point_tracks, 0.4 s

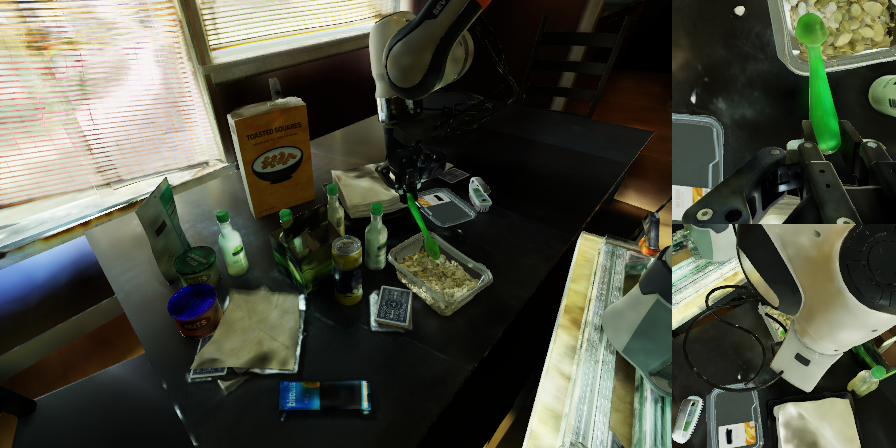R 162 -61 736, 20 88 43, -90 33 -27, 22. Camera 544, -5 -80 -60
0: (402.9, 143.0, 0.685)
1: (416.9, 193.4, 0.742)
2: (400.8, 199.3, 0.731)

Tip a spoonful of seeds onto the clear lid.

0: (403.2, 148.6, 0.691)
1: (413.1, 199.5, 0.746)
2: (405.7, 202.4, 0.740)
